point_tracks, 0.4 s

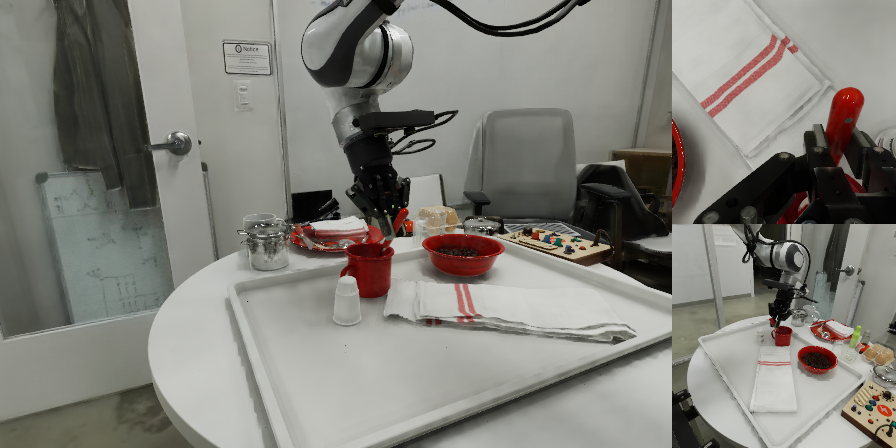R 96 11 624, 30 94 -15, -82 17 -55, 15. Camera 311, -3 -97 -26
0: (371.3, 164.4, 0.642)
1: (401.3, 228.6, 0.634)
2: (385.8, 232.4, 0.614)

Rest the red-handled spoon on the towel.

0: (380.2, 119.1, 0.606)
1: (409.0, 186.9, 0.594)
2: (399.8, 188.4, 0.583)
